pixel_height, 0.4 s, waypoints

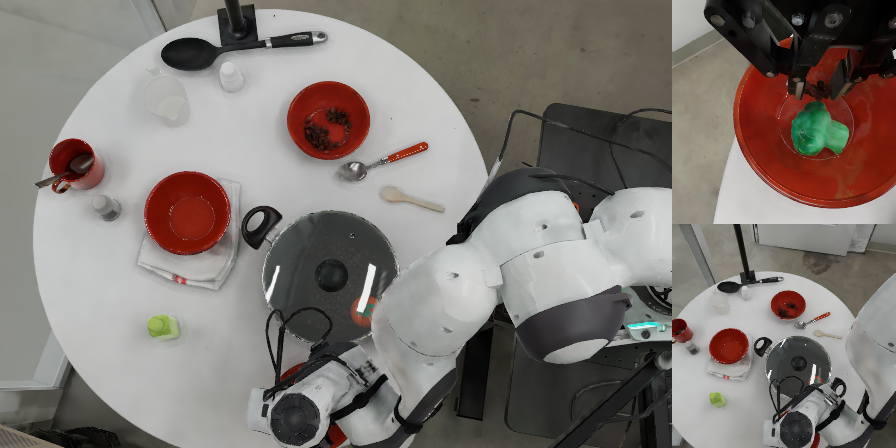R -34 1378 -59, 3 100 -2, -59 4 81, 31. Camera 1437, 1 98 21, 100 -1 0

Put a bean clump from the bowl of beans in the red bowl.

R305414037502501503469
